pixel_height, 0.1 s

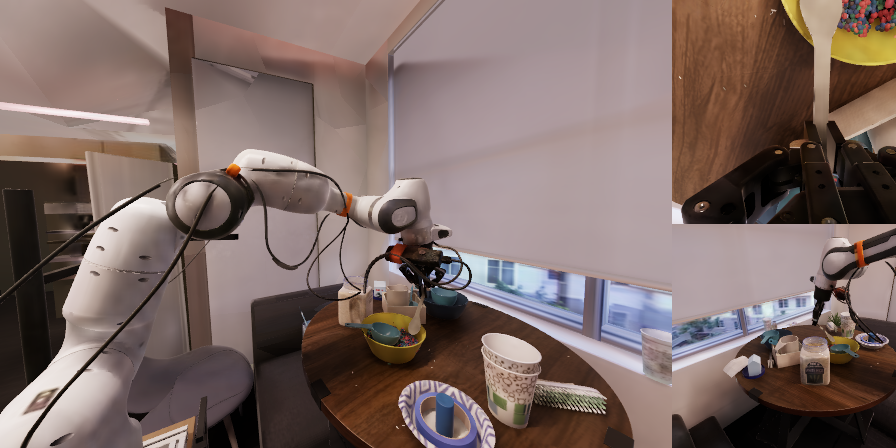R 262 255 628, 19 97 17, -75 3 66, 10. Camera 401, 0 7 100, 100 2 0

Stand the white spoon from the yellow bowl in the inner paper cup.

R419282188519509486490
